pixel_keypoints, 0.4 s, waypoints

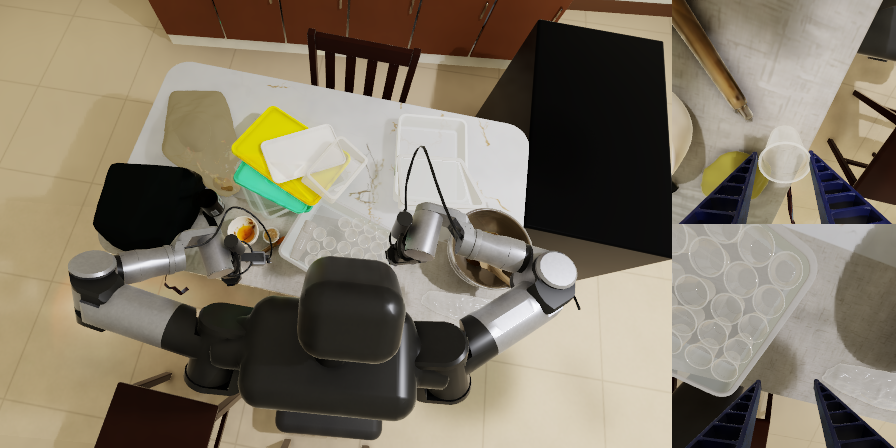R 203 115 1063, -1 30 96, 99 -10 4, 48. L -323 151 1166, -1 29 96, 12 95 -29, 47. Camera 1201, 1 -30 -95

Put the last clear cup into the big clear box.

R576545500555560500580556500 L391559500402582501401556499
